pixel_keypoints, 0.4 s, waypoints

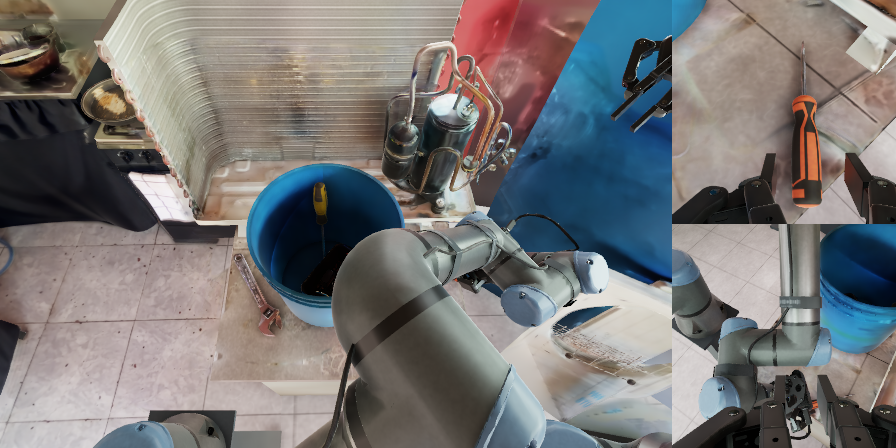R 420 -152 495, -55 72 42, -56 -69 45, 24. L 320 113 889, -44 8 89, 67 -63 39, 48. Camera 875, 2 -51 -86

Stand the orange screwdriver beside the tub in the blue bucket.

R867224501804353503778330499 L649572551620555546605583545
